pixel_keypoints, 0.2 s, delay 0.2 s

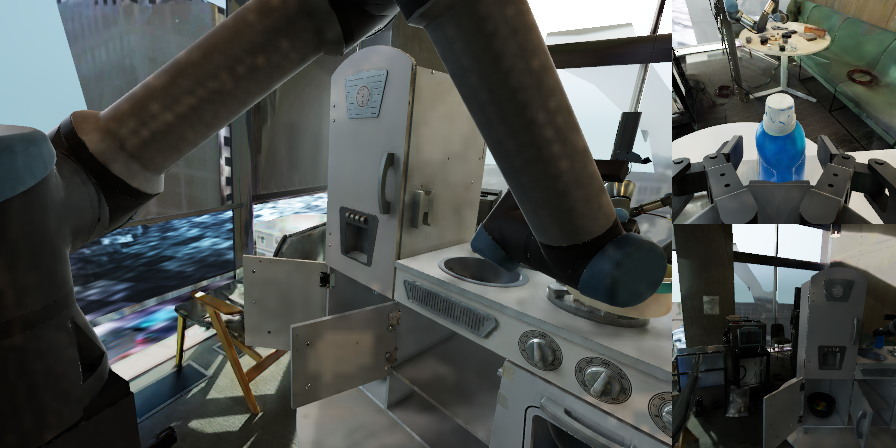R 491 26 621, 71 41 57, 53 22 -82, 66. Camera 235, 4 -97 -24

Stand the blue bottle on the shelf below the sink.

R740481501744517475773526528
